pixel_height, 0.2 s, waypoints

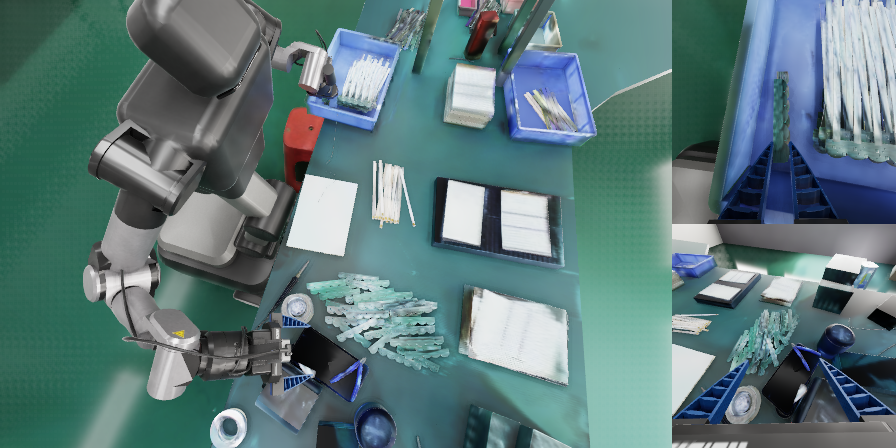R -70 785 7, 80 59 6, 9 -2 -100, 101. L -45 983 949, 9 88 47, 99 -1 -17, 21. Camera 1038, 0 93 38, 100 0 0

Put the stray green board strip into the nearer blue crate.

L325099050500500500479
